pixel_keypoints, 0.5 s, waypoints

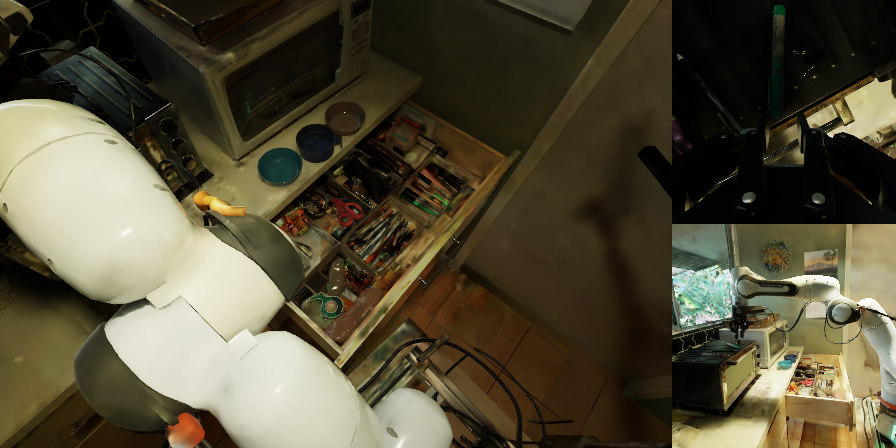R -486 -169 638, -6 31 95, 94 -30 16, 30. Camera 1027, -1 -49 -87

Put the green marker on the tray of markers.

R164286503203362502236349504
